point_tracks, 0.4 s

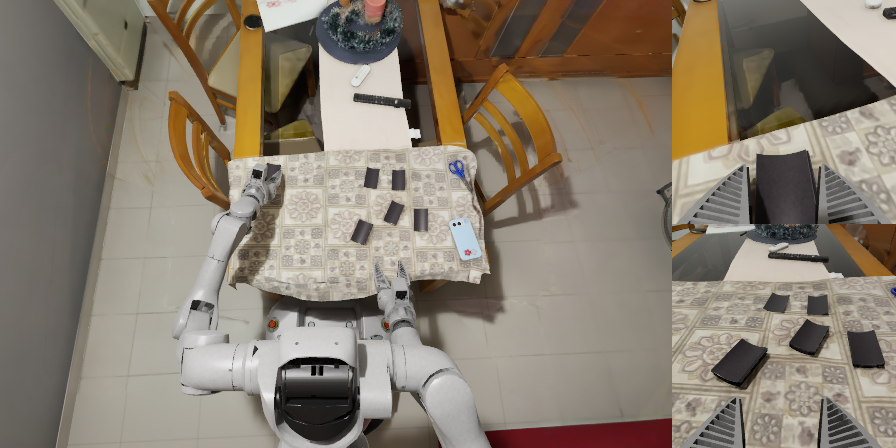R 166 133 1250, -5 -60 80, 100 -6 2, 64. L -236 -190 1424, 11 -51 85, 97 22 1, 55. Camera 1333, -1 -31 -95
0: (394.8, 293.9, 1.154)
1: (375.0, 266.8, 1.249)
2: (401.5, 265.1, 1.251)
10: (261.7, 185.6, 1.322)
11: (280.9, 173.7, 1.424)
12: (260.5, 169.0, 1.424)

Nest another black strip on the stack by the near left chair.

0: (394.8, 293.9, 1.154)
1: (374.8, 266.8, 1.249)
2: (401.7, 265.1, 1.251)
10: (268.6, 184.5, 1.307)
11: (289.0, 172.8, 1.410)
12: (265.4, 167.4, 1.409)
